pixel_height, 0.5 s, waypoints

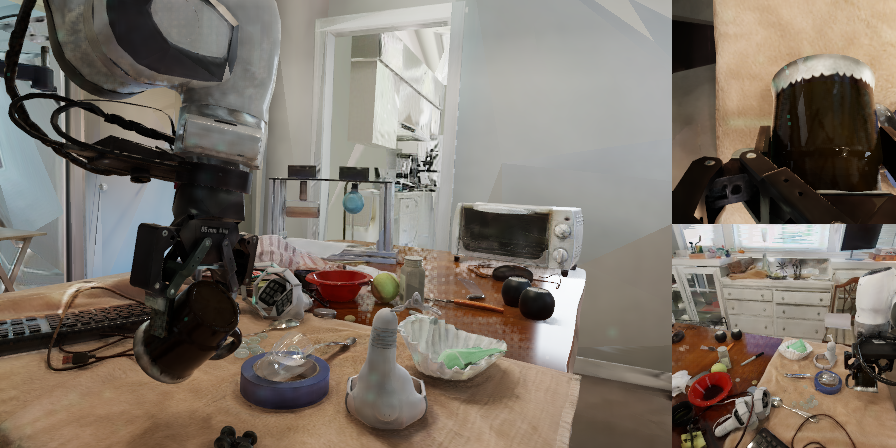R -142 153 432, -13 99 -10, 48 15 87, 71. Camera 262, 0 10 100, 100 -4 0

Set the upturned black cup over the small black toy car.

R225346102472503435460
